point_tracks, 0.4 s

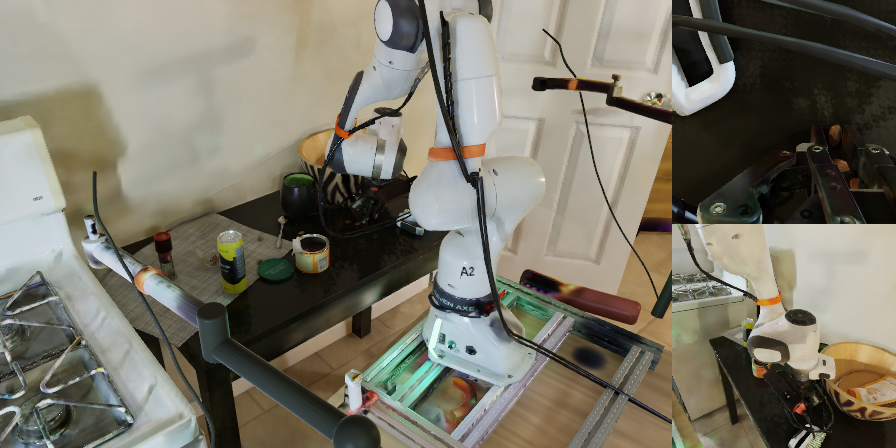R 86 -2 1617, -11 77 63, -78 32 -53, 19. Camera 859, 0 -85 -52
0: (373.9, 187.8, 1.541)
1: (372.9, 221.0, 1.627)
2: (362.0, 225.7, 1.606)

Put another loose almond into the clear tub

0: (374.1, 187.8, 1.539)
1: (370.4, 222.2, 1.620)
2: (364.9, 224.6, 1.609)
